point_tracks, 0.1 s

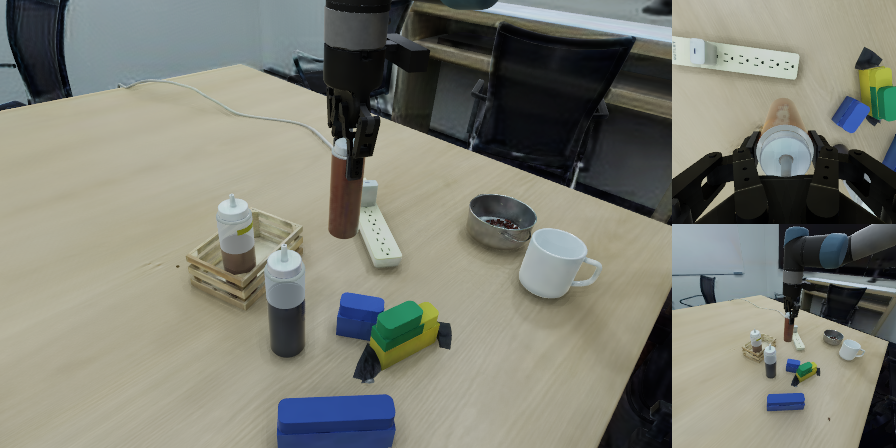R 16 -92 595, -5 81 58, 33 56 -76, 45. Camera 473, 4 -81 -58
0: (353.2, 73.2, 0.526)
1: (339.5, 149.7, 0.620)
2: (355.7, 170.2, 0.570)

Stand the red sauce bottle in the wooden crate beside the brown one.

0: (305.0, 66.8, 0.533)
1: (301.5, 149.6, 0.611)
2: (308.6, 156.7, 0.593)
